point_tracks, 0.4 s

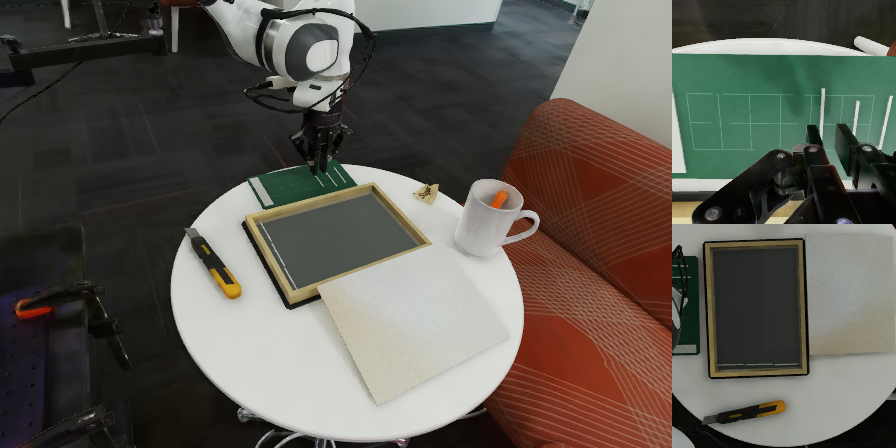R -37 -121 896, -9 74 67, 88 -25 41, 18. Camera 551, 9 -74 -67
0: (322.6, 115.8, 0.817)
1: (310.4, 169.0, 0.889)
2: (326.4, 165.4, 0.904)

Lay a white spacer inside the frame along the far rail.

0: (321.6, 122.1, 0.825)
1: (309.9, 174.1, 0.898)
2: (325.6, 170.5, 0.913)
